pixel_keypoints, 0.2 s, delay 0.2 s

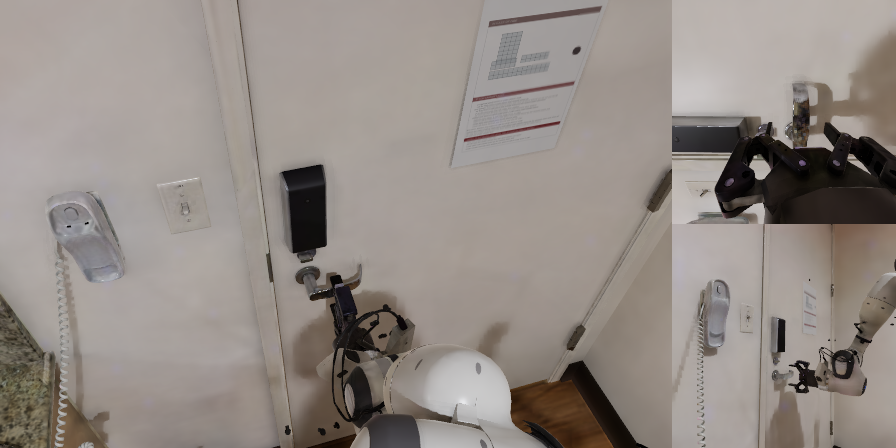R -3 132 1109, -27 -71 65, -1 68 73, 89. Camera 950, 0 -68 -73

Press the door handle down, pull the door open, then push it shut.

R515673505498574506497621505
